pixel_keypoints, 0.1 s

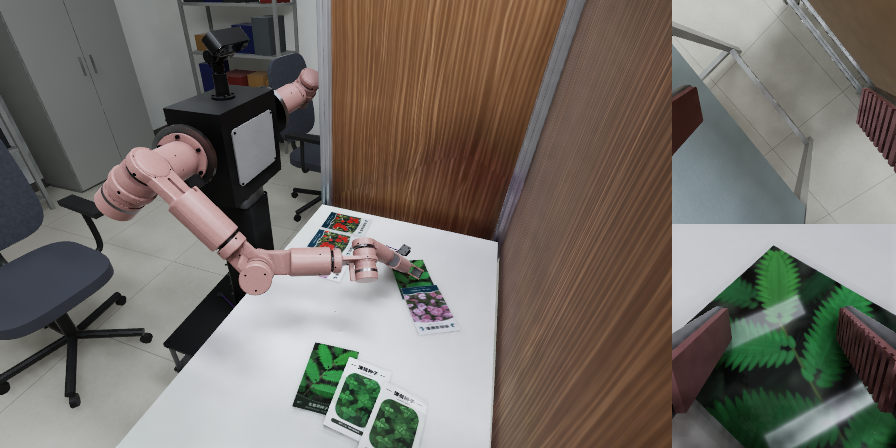R 242 142 1133, 53 28 80, 68 42 -60, 62. L 225 -411 1399, 28 86 43, -87 42 -27, 81. Camera 775, 0 -83 -56

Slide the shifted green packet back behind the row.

R561550495567554493585569497 L550300500
